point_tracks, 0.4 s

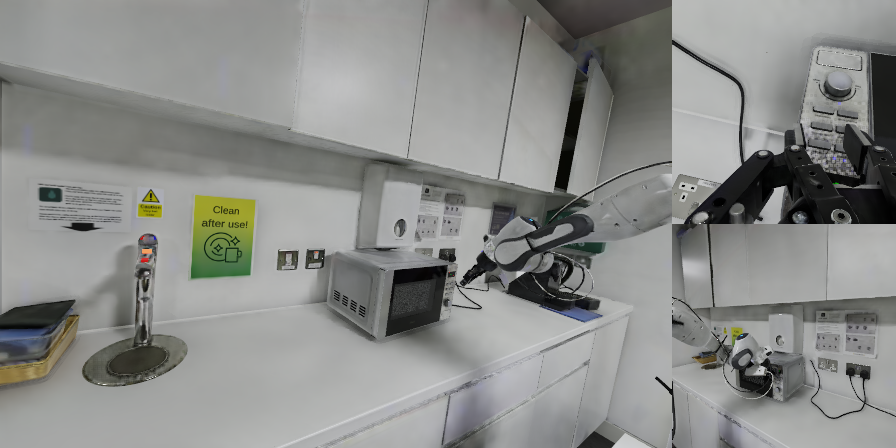R 521 231 1091, -31 70 64, -81 16 -57, 36. Camera 464, 11 -99 -9
0: (485.7, 263.3, 1.014)
1: (469.6, 279.7, 1.107)
2: (462.1, 283.6, 1.075)

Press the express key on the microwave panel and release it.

0: (495.8, 263.7, 0.983)
1: (482.2, 279.0, 1.089)
2: (467.7, 286.8, 1.029)
